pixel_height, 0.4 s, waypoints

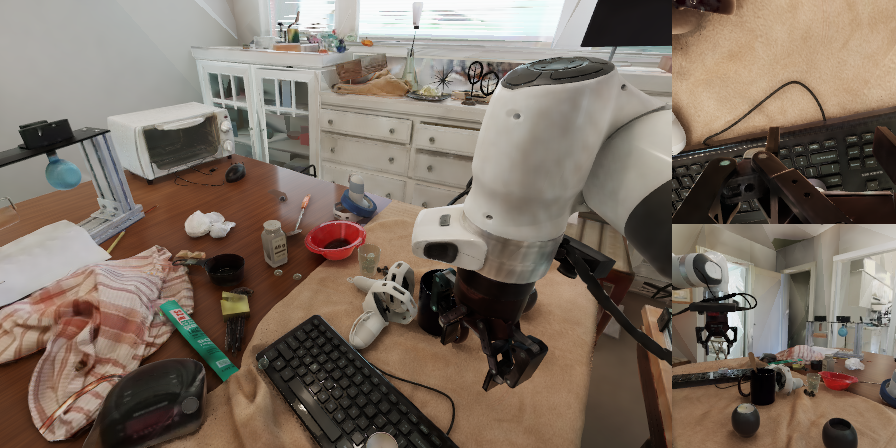R 167 376 294, 1 100 5, 46 4 -89, 70. Camera 503, 0 51 86, 100 0 0

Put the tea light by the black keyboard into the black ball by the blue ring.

R392426086496521499501
